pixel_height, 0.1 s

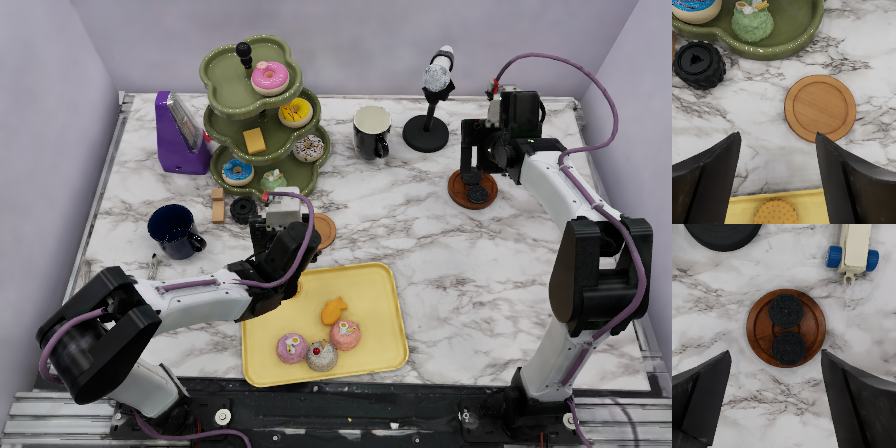R 297 823 639, -3 71 71, 100 0 4, 74. L -93 865 490, -4 42 91, 100 -2 5, 62. Camera 955, 0 86 51, 100 0 0

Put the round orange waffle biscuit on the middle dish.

R483160132500500500501 L288256080485522503499
